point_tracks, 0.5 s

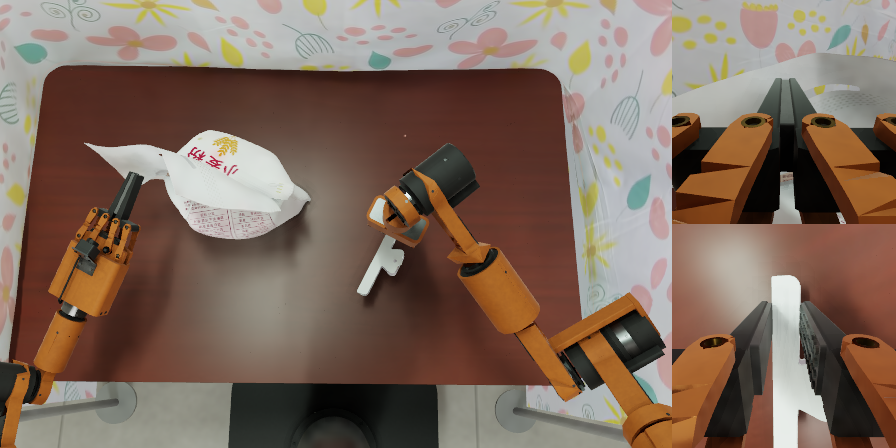R 99 12 1010, 7 10 99, 89 45 -10, 18. L -291 -58 843, 43 -90 -3, 89 42 -16, 0. Camera 1048, 0 -24 -97
0: (396.1, 224.1, 0.891)
1: (383.9, 226.1, 1.012)
2: (403.5, 236.0, 1.008)
10: (98.1, 259.0, 0.846)
11: (138.7, 186.3, 0.841)
12: (127.1, 180.5, 0.844)

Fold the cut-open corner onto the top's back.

0: (394.6, 222.2, 0.887)
1: (383.7, 226.3, 1.007)
2: (399.5, 236.5, 1.004)
10: (99.6, 270.9, 0.828)
11: (138.6, 195.9, 0.819)
12: (126.3, 190.1, 0.821)
